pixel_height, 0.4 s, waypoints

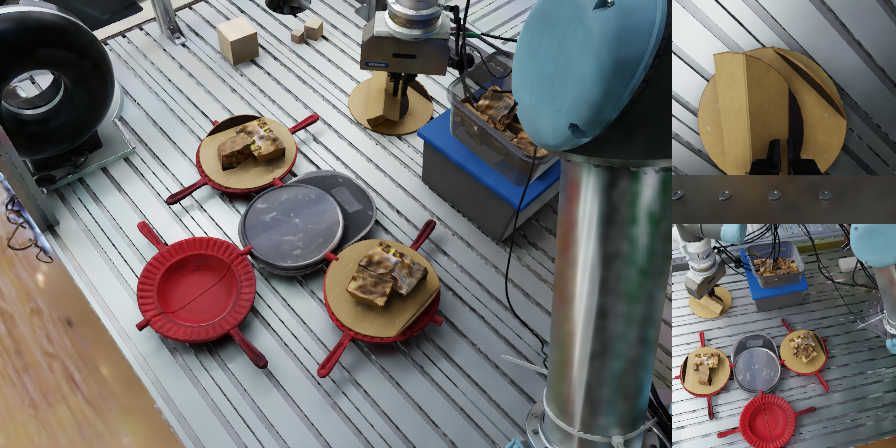R 130 687 795, 0 100 0, 99 0 -12, 4. Camera 729, 2 81 59, 100 -2 0

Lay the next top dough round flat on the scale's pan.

R388088047500500500499
